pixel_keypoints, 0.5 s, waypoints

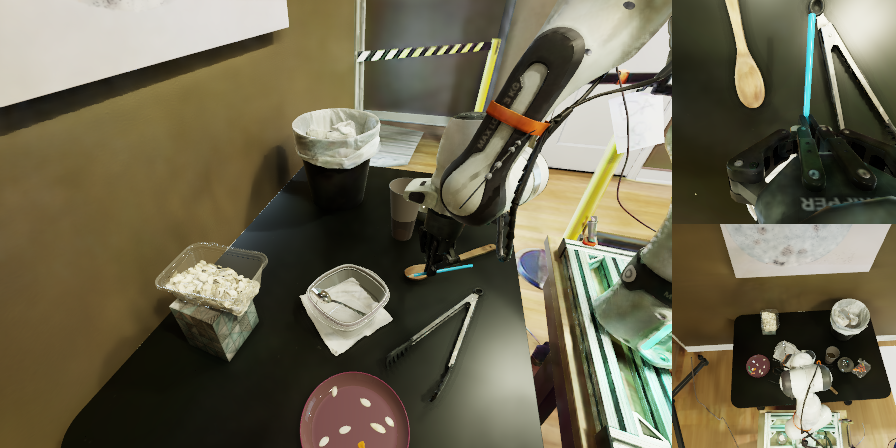R 214 104 731, -4 82 57, 29 55 -78, 6. Camera 628, -3 -80 -60

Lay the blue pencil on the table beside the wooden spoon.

R602545586592596578597603588
